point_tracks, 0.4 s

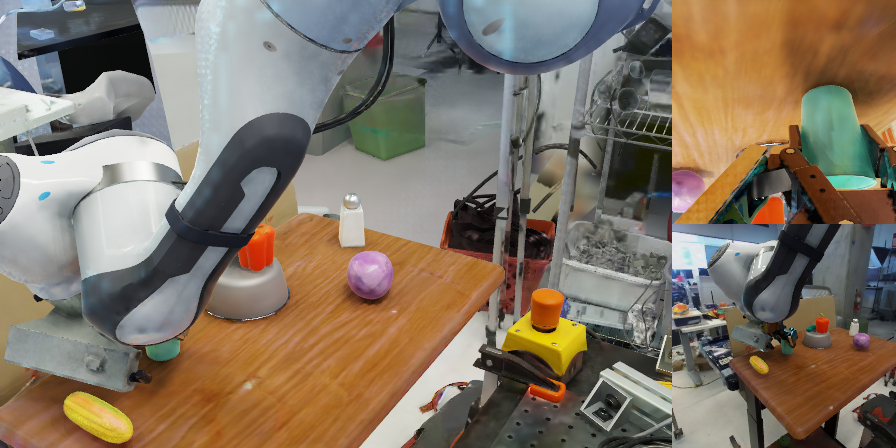R -202 118 946, 21 41 89, -94 -15 30, 47. Camera 559, 0 -90 -44
0: (113.9, 290.4, 0.840)
1: (186.7, 331.1, 0.936)
2: (135.9, 320.5, 0.956)

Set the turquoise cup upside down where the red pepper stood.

0: (124.6, 257.2, 0.828)
1: (174.3, 315.2, 0.921)
2: (154.4, 310.4, 0.929)
